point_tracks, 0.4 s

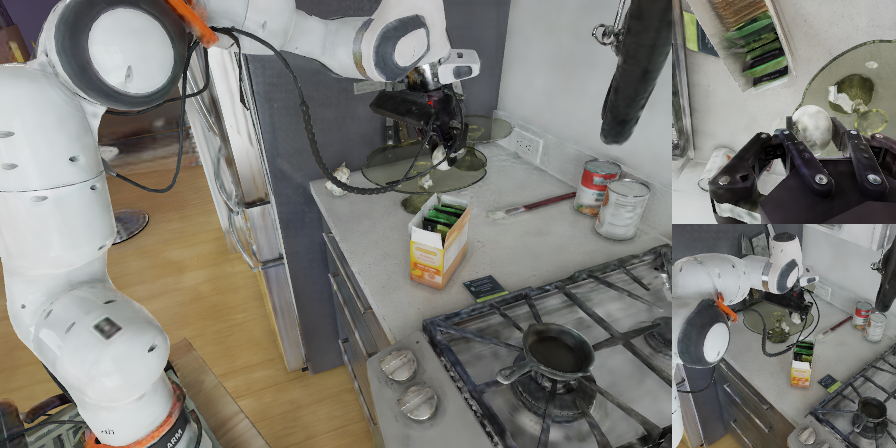R 224 -139 841, 32 71 63, -53 -41 74, 42. Camera 576, -10 -83 -55
0: (434.4, 105.5, 0.765)
1: (455.1, 161.7, 0.818)
2: (433.2, 152.9, 0.864)

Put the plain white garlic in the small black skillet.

0: (447.3, 116.9, 0.708)
1: (460.5, 173.0, 0.776)
2: (451.9, 169.3, 0.792)
